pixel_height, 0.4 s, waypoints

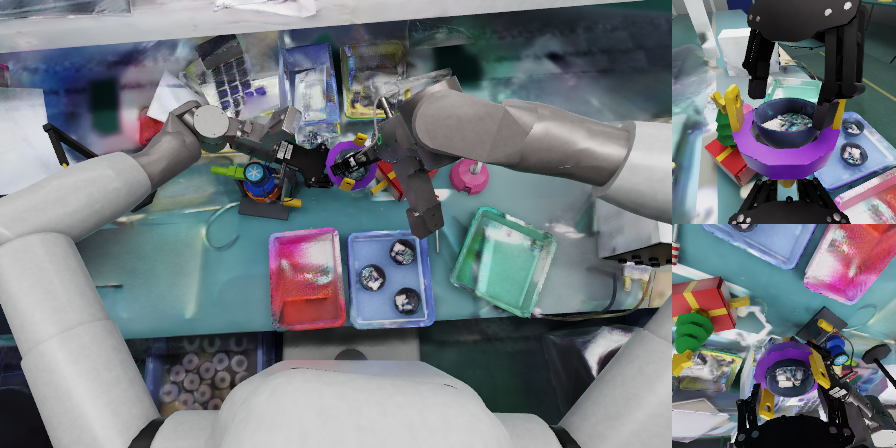R 14 587 280, -33 90 28, -85 -15 -50, 70. L -12 677 287, 90 36 -25, -27 0 -96, 20. Camera 855, -3 96 27, 100 4 0

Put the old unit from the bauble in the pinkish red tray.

R355162257500500500501 L342176178500500500480
